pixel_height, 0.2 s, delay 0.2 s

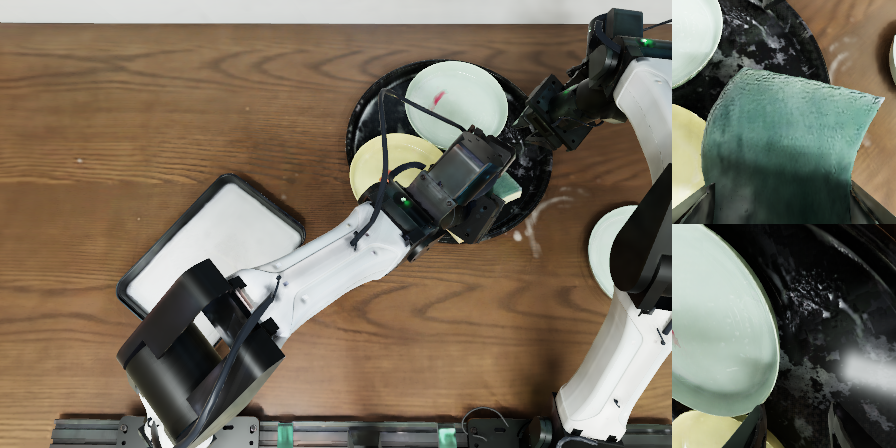R 305 707 410, -27 94 19, 72 33 -61, 30. L 198 654 269, 58 71 40, 71 -20 -68, 55. Camera 789, 0 94 33, 100 1 0

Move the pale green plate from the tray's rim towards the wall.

R524125088501501496501 L476197135500500500489
